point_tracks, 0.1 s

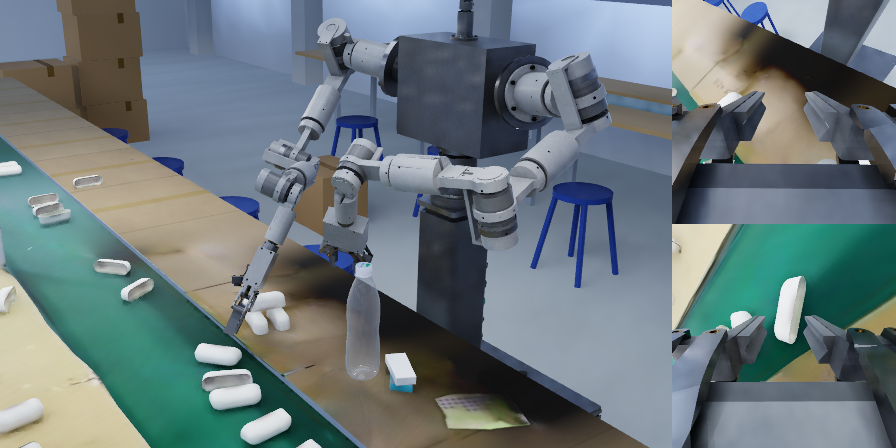R -243 245 1857, -42 90 -5, 4 7 100, 45. L 22 94 1840, 1 50 86, 94 29 -18, 45. Camera 926, 0 -94 -34
0: (254.2, 282.0, 1.862)
1: (229.9, 329.4, 1.825)
2: (234.5, 327.7, 1.889)
10: (345.7, 239.2, 1.737)
11: (358.7, 268.6, 1.835)
12: (332.4, 260.2, 1.846)

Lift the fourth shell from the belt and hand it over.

0: (251.2, 292.8, 1.855)
1: (227.1, 341.1, 1.822)
2: (231.8, 337.8, 1.886)
10: (345.7, 238.7, 1.739)
11: (358.9, 268.2, 1.837)
12: (332.2, 259.7, 1.849)
